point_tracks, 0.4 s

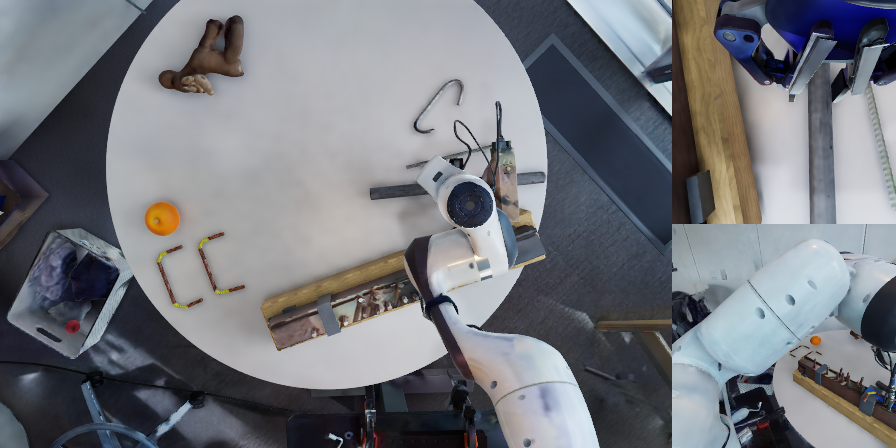R 265 -75 1072, 18 -14 97, -10 -99 -12, 47. Camera 1100, -1 13 -99
0: (460.0, 194.1, 0.955)
1: (457.5, 204.8, 1.076)
2: (455.3, 174.6, 1.068)

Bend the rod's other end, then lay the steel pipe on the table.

0: (459.5, 190.1, 0.959)
1: (457.1, 200.9, 1.080)
2: (455.1, 170.9, 1.072)
